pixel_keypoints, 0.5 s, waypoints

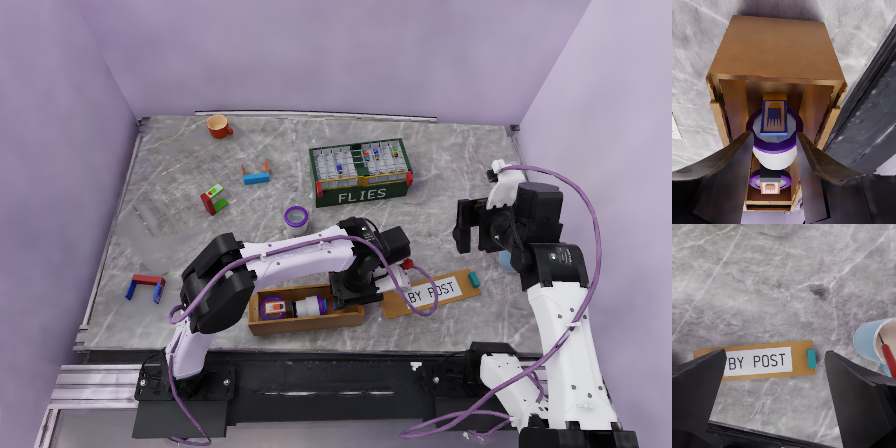R 283 9 844, -16 -32 93, 98 -15 12, 84. L 6 163 919, 0 51 86, 18 84 -51, 36. Camera 965, 2 -51 -86

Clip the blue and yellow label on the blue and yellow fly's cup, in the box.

R673541500615513500665501501 L502581509499630510495599506
